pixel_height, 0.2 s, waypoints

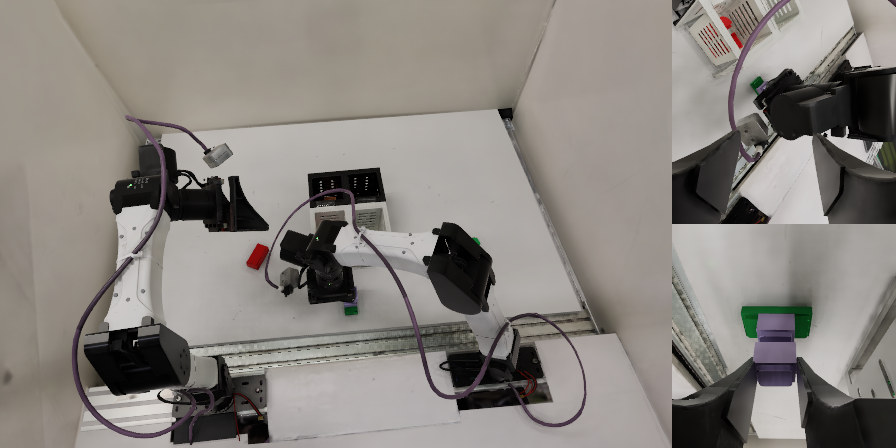R 5 906 374, 1 100 -1, -10 1 99, 31. L -175 681 431, 79 51 34, 61 -67 -41, 62. Camera 966, -2 85 53, 100 2 0

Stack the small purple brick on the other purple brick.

R346294059500500500489 L255223285500500500501
